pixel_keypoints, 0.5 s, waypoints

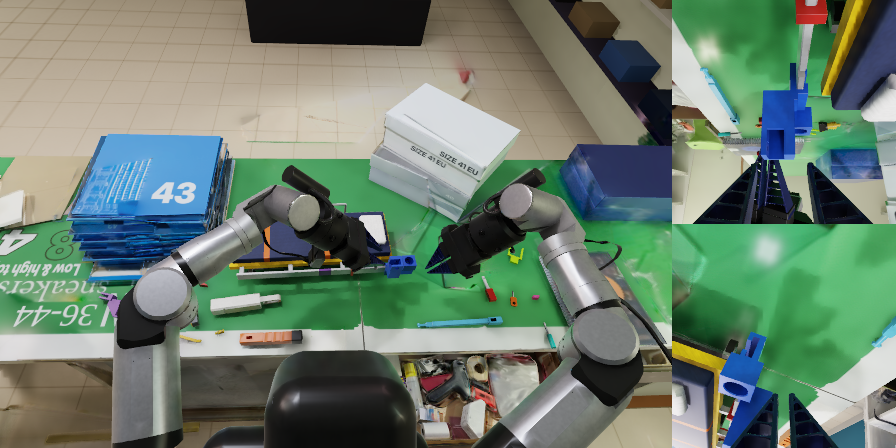R 225 107 924, -47 47 75, 35 88 -33, 10. L 101 75 896, 65 41 64, -8 -80 59, 36. Camera 922, 4 -59 -81

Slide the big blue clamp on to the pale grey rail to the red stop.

R614530544580552542583563546 L509517492540534490543561495
